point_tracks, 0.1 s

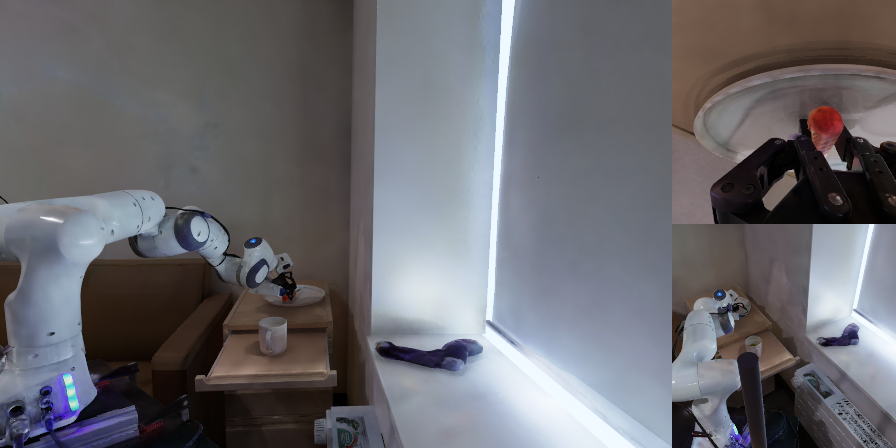R -203 305 1552, 26 70 67, -91 -5 41, 29. Camera 527, 0 -99 -12
0: (277.2, 279.5, 1.472)
1: (292.7, 297.3, 1.542)
2: (282.7, 295.8, 1.562)

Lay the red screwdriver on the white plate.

0: (277.2, 279.5, 1.472)
1: (294.3, 297.5, 1.539)
2: (281.1, 295.5, 1.565)
